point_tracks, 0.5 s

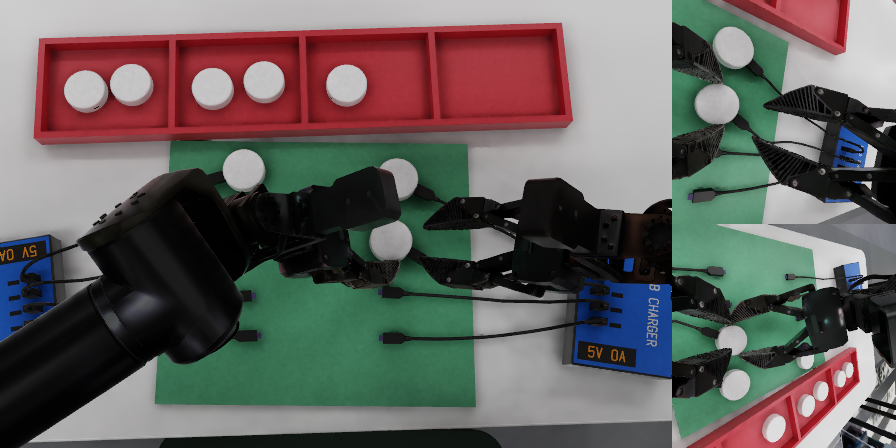R 101 21 776, -73 -1 68, 21 -96 21, 30. L 60 19 834, 60 6 80, 18 96 -21, 48. Camera 842, 1 -21 -98
0: (533.2, 246.8, 0.694)
1: (426.1, 265.8, 0.771)
2: (434.6, 220.9, 0.781)
10: (323.8, 234.9, 0.738)
11: (393.7, 269.3, 0.827)
12: (382.3, 211.8, 0.841)

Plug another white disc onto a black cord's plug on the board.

0: (533.0, 246.9, 0.694)
1: (425.8, 266.4, 0.771)
2: (434.6, 220.2, 0.781)
10: (323.2, 234.4, 0.740)
11: (393.9, 273.7, 0.827)
12: (381.0, 207.4, 0.844)
